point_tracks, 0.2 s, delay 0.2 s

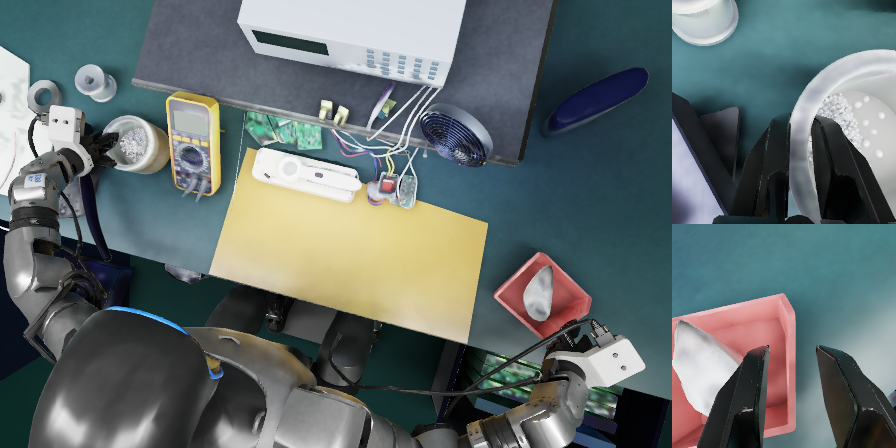R 380 169 733, 55 -40 73, 56 83 3, 27. L -421 -165 875, 27 -56 79, 96 17 -21, 11. Camera 876, -9 -9 -99
0: (564.1, 381.9, 0.645)
1: (570.7, 319.8, 0.732)
2: (586.9, 344.1, 0.734)
10: (64.4, 165.1, 0.780)
11: (118.1, 136.7, 0.871)
12: (104.0, 134.7, 0.878)

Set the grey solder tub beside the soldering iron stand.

10: (68.4, 166.6, 0.791)
11: (118.5, 138.1, 0.883)
12: (109.4, 136.8, 0.887)
